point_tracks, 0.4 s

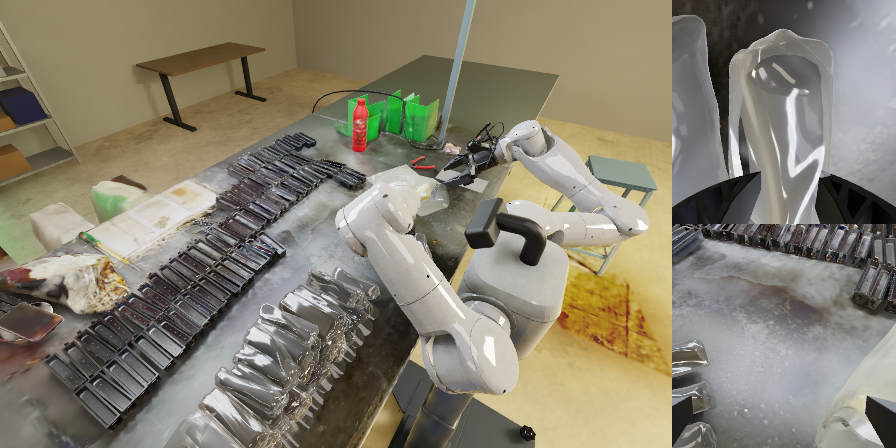R 379 -160 1093, -78 32 53, 24 -63 73, 89. L 171 70 1097, 0 49 87, -100 1 0, 37. Camera 819, 0 -76 -65
0: (484.5, 161.7, 1.029)
1: (448.3, 185.5, 1.053)
2: (447.9, 168.5, 1.133)
10: (391.7, 227.8, 0.992)
11: (378.1, 244.6, 1.097)
12: (394.8, 244.5, 1.097)

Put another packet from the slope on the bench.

10: (391.1, 230.9, 1.001)
11: (383.0, 247.4, 1.105)
12: (388.8, 247.4, 1.106)
